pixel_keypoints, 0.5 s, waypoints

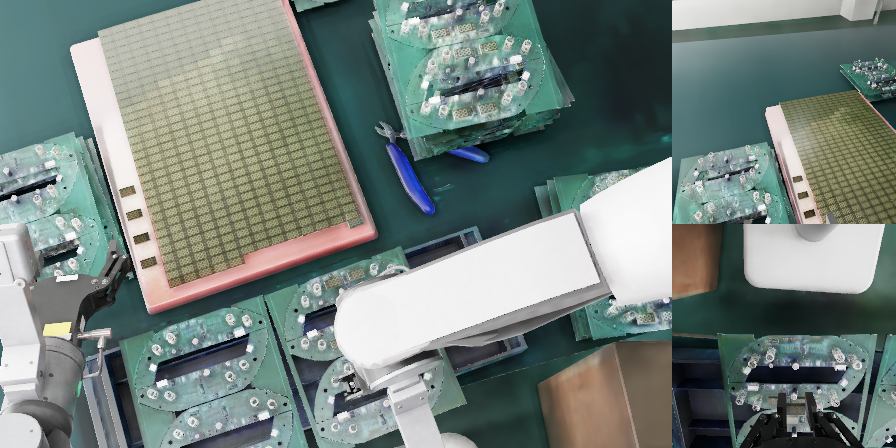R 48 166 889, 2 30 95, -94 32 -8, 17. L -265 35 852, -9 -59 80, 99 -11 3, 70. Camera 992, 0 -31 -95

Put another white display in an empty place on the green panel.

R567781489575788491547804491
